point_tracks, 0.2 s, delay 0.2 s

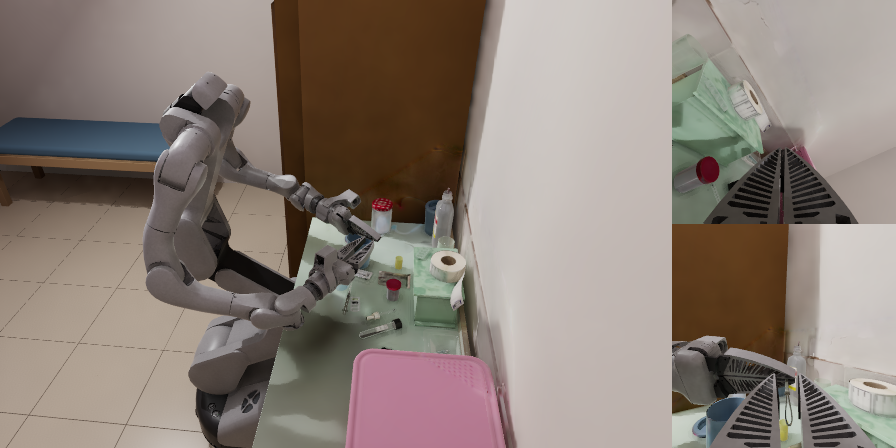R 92 59 1531, 65 -51 57, 76 33 -57, 26. L 124 40 1562, 70 41 -59, -30 -57 -76, 1. Camera 1122, 0 -83 -56
0: (341.1, 265.7, 1.463)
1: (360.6, 241.0, 1.544)
2: (372.6, 246.3, 1.518)
10: (348.5, 221.2, 1.632)
11: (375.5, 235.1, 1.554)
12: (377.1, 238.9, 1.570)

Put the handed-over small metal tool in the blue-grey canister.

0: (334.9, 266.3, 1.437)
1: (355.0, 241.2, 1.518)
2: (367.4, 246.8, 1.492)
10: (345.7, 218.0, 1.634)
11: (376.0, 230.9, 1.569)
12: (377.9, 233.0, 1.586)
